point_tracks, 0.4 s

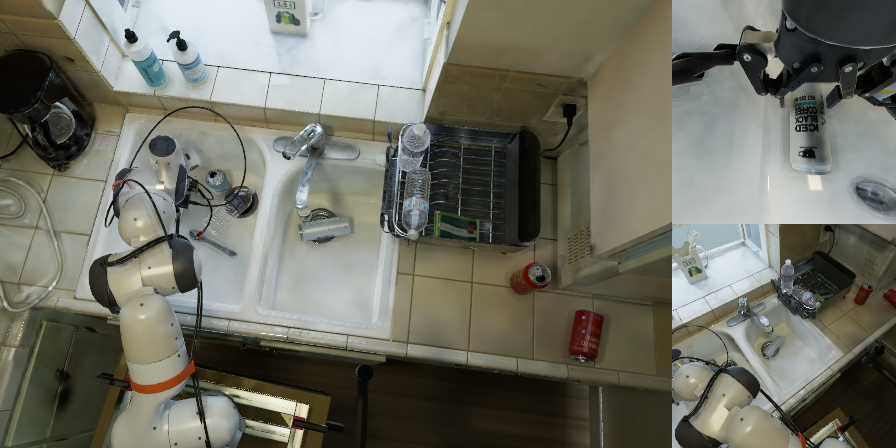R -516 -114 1604, -19 26 95, 96 22 14, 74. Camera 1289, 0 -29 -96
0: (173.8, 176.2, 1.490)
1: (163.6, 185.8, 1.598)
2: (192.6, 192.5, 1.610)

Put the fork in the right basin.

0: (172.6, 178.1, 1.398)
1: (160.1, 193.9, 1.498)
2: (191.8, 195.4, 1.519)
